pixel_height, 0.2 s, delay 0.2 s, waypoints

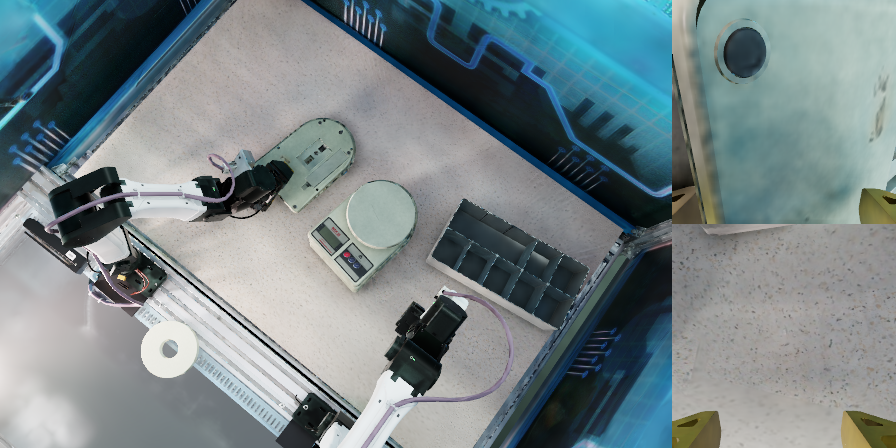R 181 1129 52, 25 91 32, 79 0 -62, 43. L -128 1250 379, 49 75 45, 56 -66 50, 57. Camera 1281, 0 98 22, 100 0 0

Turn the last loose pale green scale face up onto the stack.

R428322151499499499501 L283180036501499499501
